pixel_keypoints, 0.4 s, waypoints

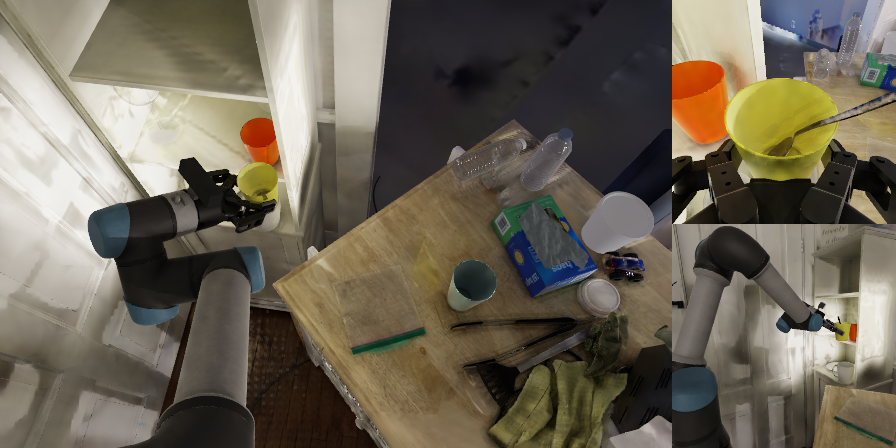R -149 -61 878, 67 -26 69, 63 69 -35, 65. Camera 997, 0 -45 -89

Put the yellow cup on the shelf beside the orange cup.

R307430517349394515365410536
